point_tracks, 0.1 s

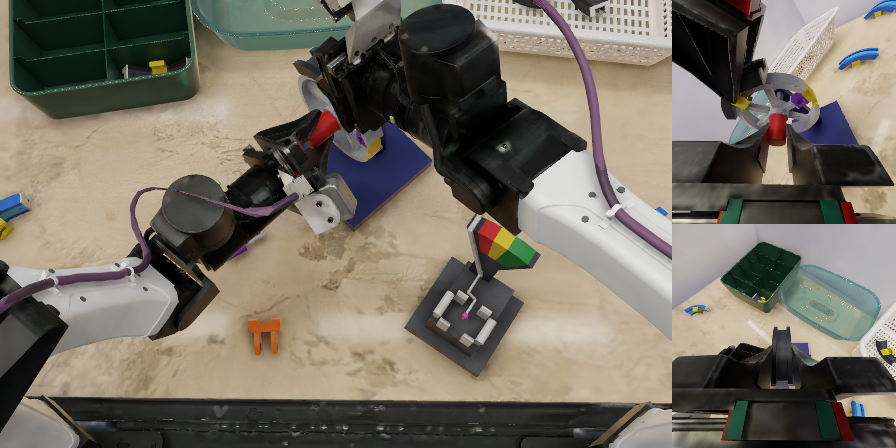R -1 -154 703, -61 -52 60, 74 -63 22, 30. L -18 -106 769, 72 -65 23, 52 73 43, 24. Camera 848, -1 -33 -94
0: (415.1, 122.7, 0.631)
1: (316.2, 86.5, 0.697)
2: (352.8, 57.8, 0.708)
10: (238.8, 198.4, 0.741)
11: (330.7, 144.3, 0.778)
12: (309.5, 112.8, 0.759)

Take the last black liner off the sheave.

0: (419.9, 130.6, 0.633)
1: (323.8, 85.7, 0.696)
2: (350.0, 64.7, 0.704)
10: (240.9, 200.1, 0.743)
11: (332.7, 143.0, 0.771)
12: (315.8, 122.7, 0.770)
